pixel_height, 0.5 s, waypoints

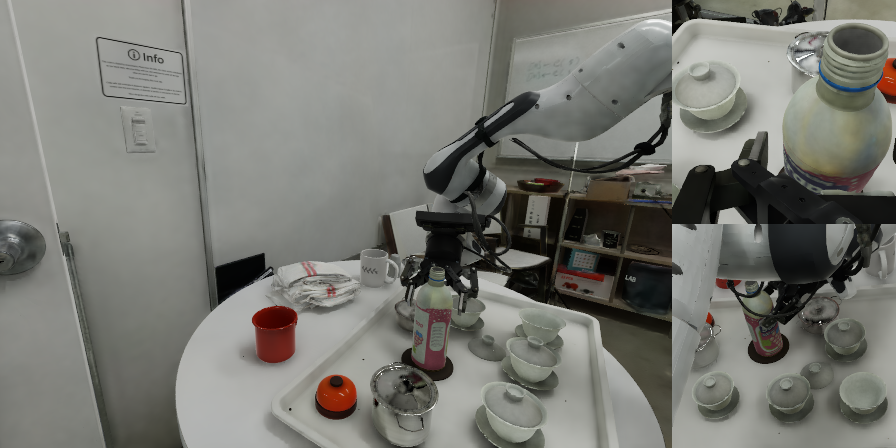R 190 312 554, -32 53 -79, -92 2 40, 85. Camera 435, 0 26 97, 100 -2 0

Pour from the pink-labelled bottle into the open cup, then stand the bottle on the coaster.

R432317113501502502496
